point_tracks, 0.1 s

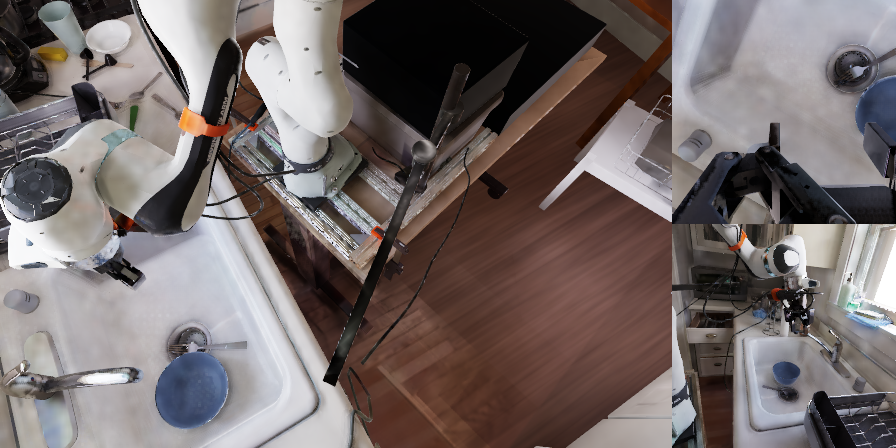R -394 82 733, -24 35 91, 83 56 0, 63. Camera 918, 0 -43 -90
0: (96.5, 250.7, 0.624)
1: (96.6, 257.0, 0.733)
2: (135.3, 283.2, 0.733)

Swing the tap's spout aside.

0: (84.7, 291.6, 0.653)
1: (106.0, 297.9, 0.768)
2: (124.0, 315.5, 0.759)
